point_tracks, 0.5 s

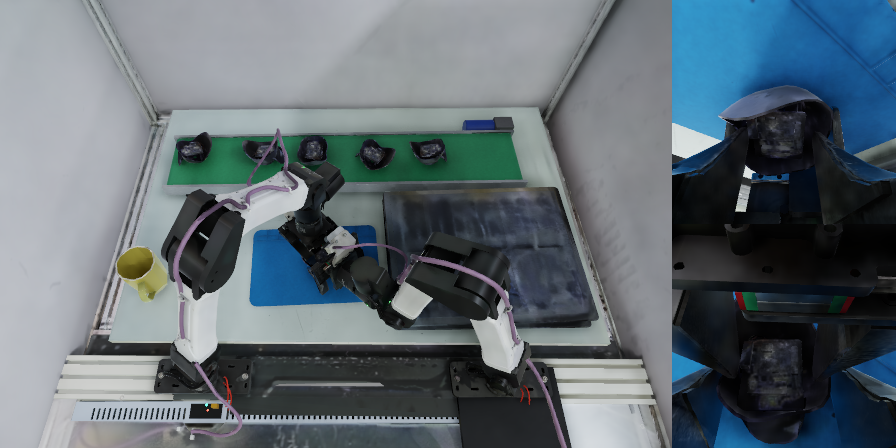R -29 82 1020, -66 -48 58, 73 -61 32, 76. L -33 71 1005, 2 51 86, 75 -58 33, 51. Camera 950, -2 -50 -86
0: (358.9, 287.3, 0.950)
1: (308.7, 271.7, 1.004)
2: (338.5, 245.9, 1.035)
10: (319.1, 228.7, 0.902)
11: (333.3, 245.6, 1.017)
12: (310.1, 264.0, 0.994)

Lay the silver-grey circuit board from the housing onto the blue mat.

0: (358.9, 287.3, 0.950)
1: (310.9, 269.7, 1.006)
2: (336.4, 247.7, 1.033)
10: (318.9, 229.0, 0.903)
11: (332.6, 246.9, 1.016)
12: (311.3, 263.7, 0.995)
